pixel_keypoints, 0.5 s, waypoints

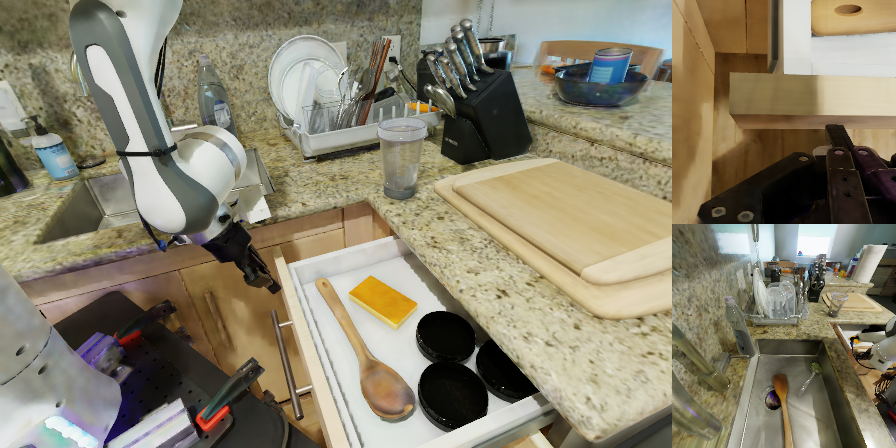R -124 126 664, 51 70 49, 31 38 -87, 0. Camera 522, -7 -84 -55

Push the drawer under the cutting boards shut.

R432535530472579529474586538
